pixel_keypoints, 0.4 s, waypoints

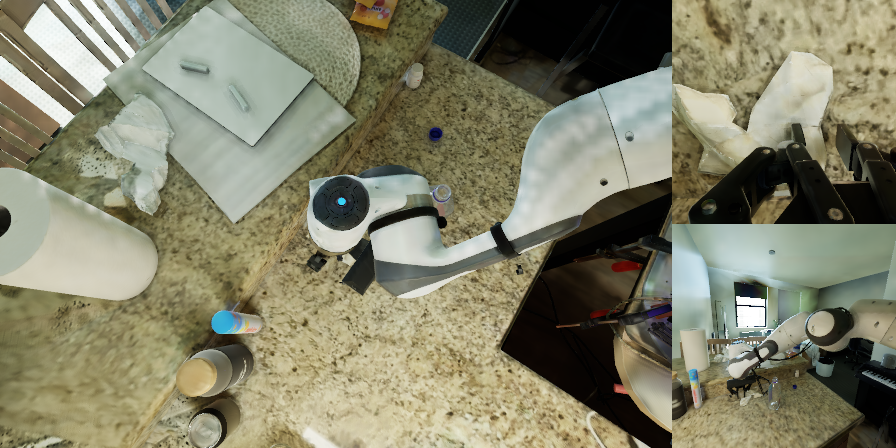R -9 47 815, -4 22 97, -57 79 -20, 33. Camera 821, 0 -27 -96

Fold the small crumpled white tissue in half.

R496519514496530508490541515
